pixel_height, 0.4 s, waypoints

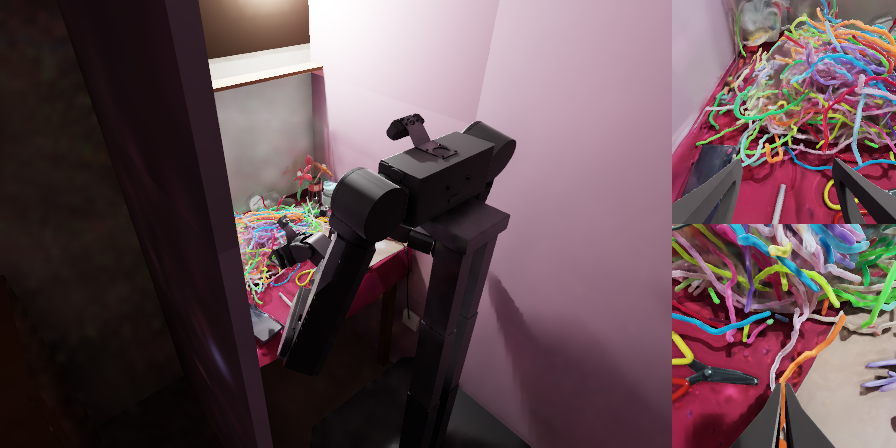R -21 884 1183, -55 81 19, 31 -1 95, 3. L -171 773 976, -68 54 50, 61 2 79, 69. Camera 944, 0 56 83, 100 0 0

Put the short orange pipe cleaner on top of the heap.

R303212184504471518497 L280253171500500500502
